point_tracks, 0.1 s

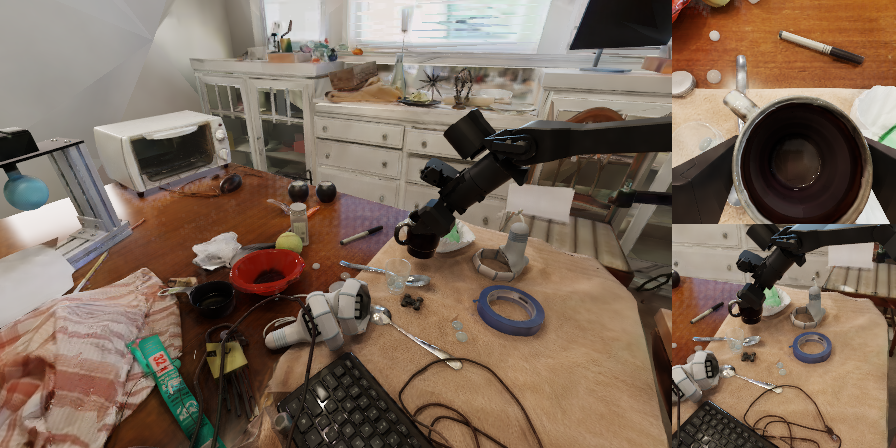R 182 -5 647, -50 50 70, 56 -43 71, 68. Camera 453, -1 -85 -52
0: (469.9, 188.1, 0.563)
1: (415.5, 231.2, 0.616)
2: (430.7, 213.3, 0.678)

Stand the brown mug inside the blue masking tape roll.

0: (470.9, 185.9, 0.560)
1: (419.7, 224.5, 0.628)
2: (427.8, 215.0, 0.661)
